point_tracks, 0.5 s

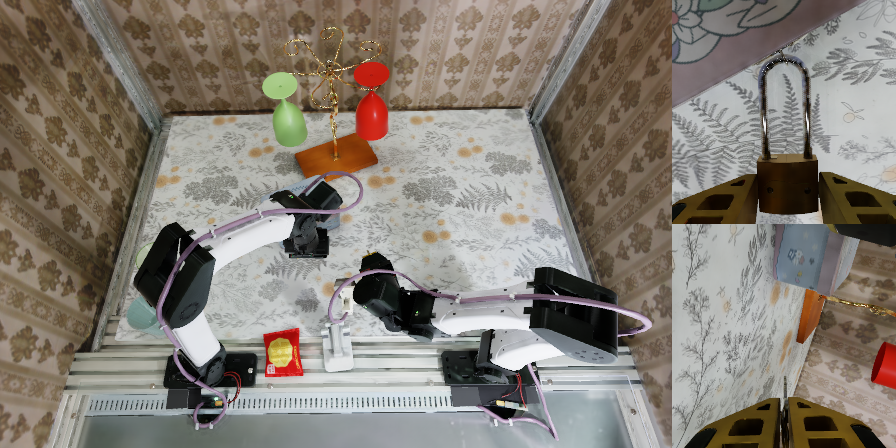R 80 79 919, -21 -54 81, -33 -74 -58, 2. L -61 66 973, 6 35 94, 100 -1 -6, 28. Camera 938, -3 -49 -87
0: (388.2, 295.8, 0.822)
1: (372.7, 262.5, 0.925)
2: (370.0, 255.7, 0.912)
10: (303.7, 235.7, 0.861)
11: (320.5, 251.7, 0.972)
12: (300.4, 251.9, 0.975)

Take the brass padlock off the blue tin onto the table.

0: (347.8, 299.7, 0.806)
1: (340.3, 264.3, 0.909)
2: (338.3, 257.7, 0.898)
10: (300.4, 219.1, 0.864)
11: (309.1, 250.5, 0.959)
12: (300.6, 250.9, 0.959)
